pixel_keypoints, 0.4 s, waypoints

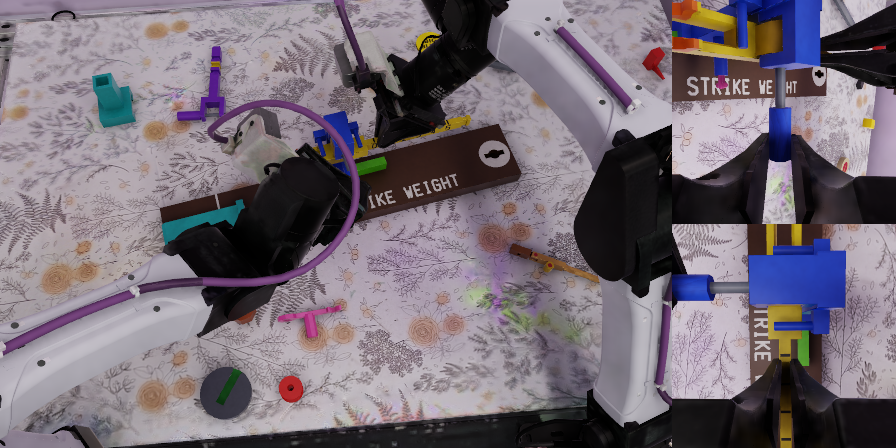R 57 -111 788, -69 47 56, -27 -88 40, 8. L 19 -40 742, 32 -52 79, 66 -47 -58, 15. Camera 813, -1 -42 -91

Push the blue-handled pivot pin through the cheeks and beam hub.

R619285500547379502543360498 L478516508518430513508443501
